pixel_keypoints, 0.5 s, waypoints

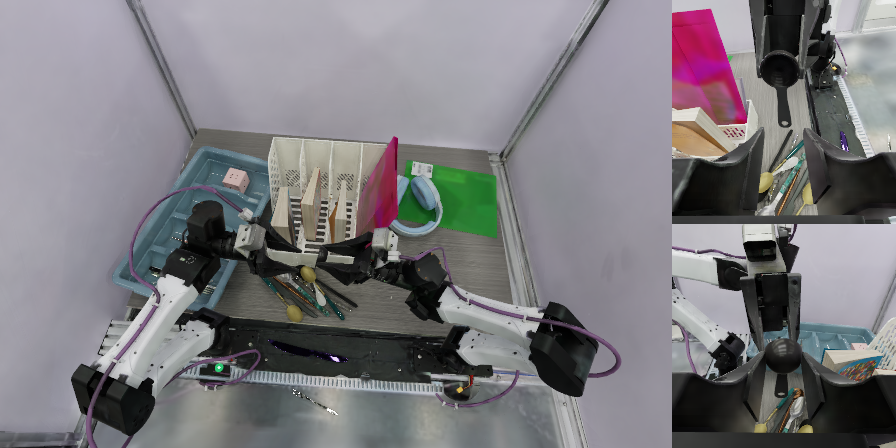R -23 67 736, -93 -32 -18, 21 -86 47, 37. L -91 79 767, 99 13 3, -11 89 -45, 40. Camera 978, 2 -51 -86

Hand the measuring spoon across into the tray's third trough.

R543571477489562466494530459 L405542498457574496461532500
